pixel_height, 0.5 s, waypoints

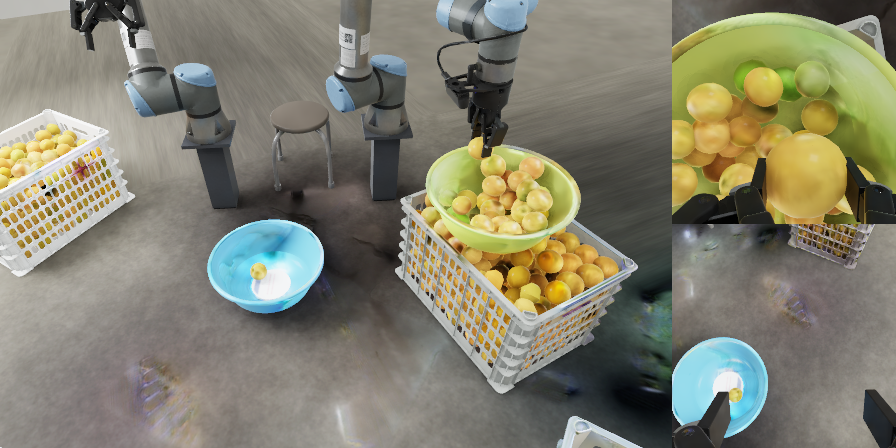R -505 375 1003, 4 86 -51, -100 2 -3, 88. L 314 581 896, 3 100 3, -21 -2 98, 51. Camera 1114, -2 67 74, 100 3 0

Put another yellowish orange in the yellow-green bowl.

L477185423500500500459
